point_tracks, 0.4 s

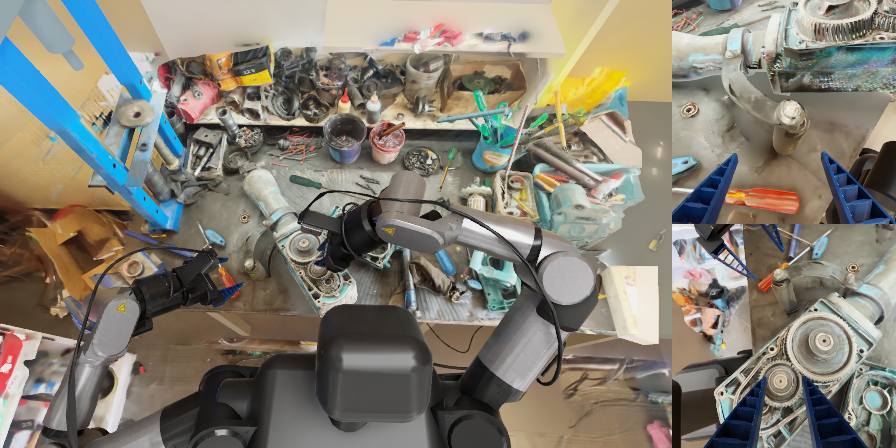R -36 73 837, -55 36 76, 15 -85 51, 32. L -263 123 924, 63 -18 76, 62 70 -34, 75. Camera 991, -1 -43 -90
0: (350.8, 238.9, 0.747)
1: (318.3, 266.5, 0.824)
2: (322.4, 246.0, 0.851)
10: (186.8, 287.7, 0.833)
11: (241.5, 287.4, 0.907)
12: (221.6, 258.9, 0.940)

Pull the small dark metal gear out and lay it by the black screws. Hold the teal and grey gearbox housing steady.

0: (349.6, 243.5, 0.755)
1: (317.6, 270.5, 0.833)
2: (321.6, 250.1, 0.860)
10: (192.7, 288.2, 0.840)
11: (246.3, 287.8, 0.915)
12: (226.8, 259.8, 0.948)
